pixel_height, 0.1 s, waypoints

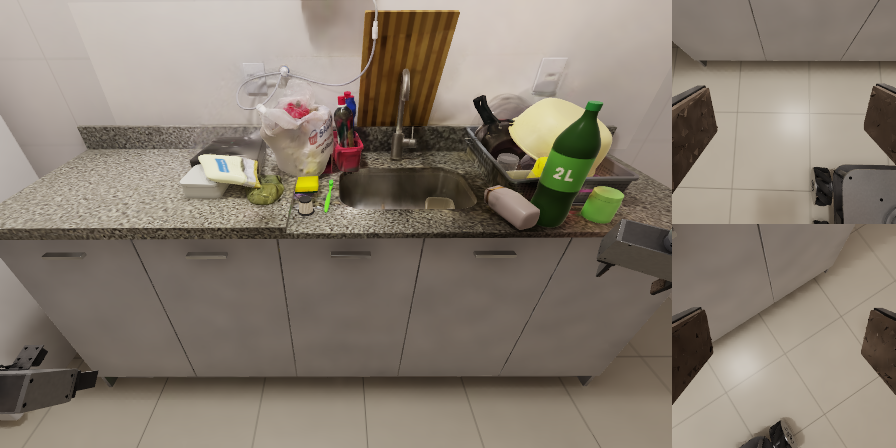R 570 453 450, 28 86 42, 83 0 -55, 78. L -460 520 286, -4 83 56, 100 3 3, 78. Base. Camera 716, 0 58 82, 100 1 0

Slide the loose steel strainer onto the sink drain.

R628278263500500500500 L063380196500500500500 B512500510
